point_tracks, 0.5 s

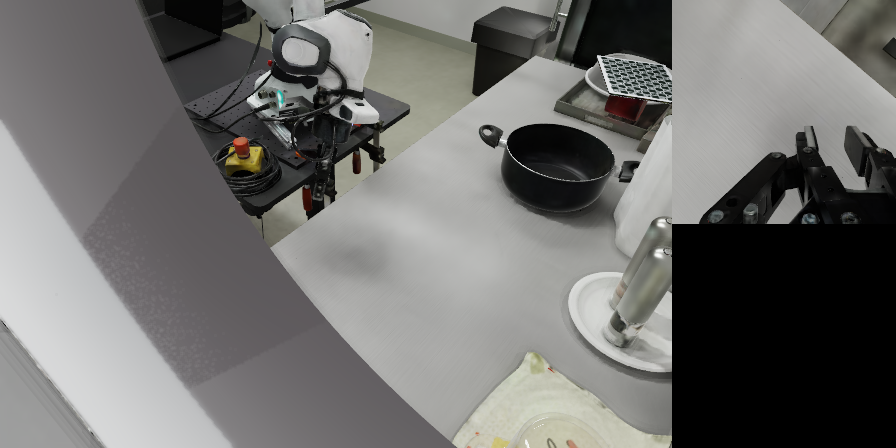R -35 -66 1057, -21 89 40, 3 -40 91, 26. Camera 783, 0 -75 -67
0: (330.9, 135.5, 1.009)
1: (318.1, 195.6, 1.037)
2: (319.4, 187.9, 1.078)

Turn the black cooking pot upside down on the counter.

0: (360.8, 118.8, 1.024)
1: (353.9, 180.0, 1.043)
2: (350.5, 174.1, 1.085)
